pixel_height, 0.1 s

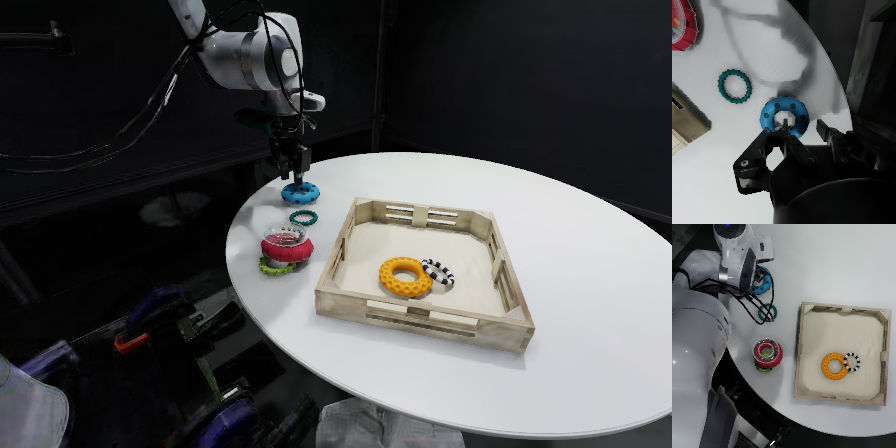R -114 318 741, -1 100 -1, -68 0 73, 54. Camera 361, 0 52 85, 100 0 0

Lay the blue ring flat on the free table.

R292188018502500499500
